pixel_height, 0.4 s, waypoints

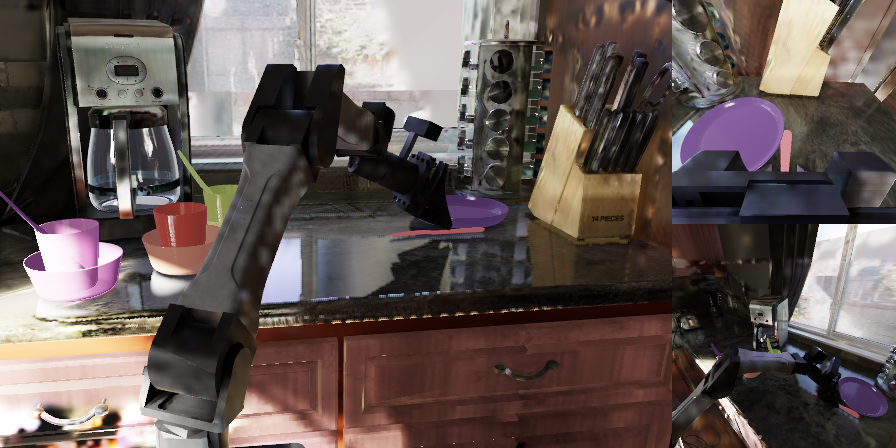R 182 274 981, 87 43 25, 27 1 -96, 38. Camera 298, 0 27 96, 100 0 0

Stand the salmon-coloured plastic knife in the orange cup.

R440233003497501501500
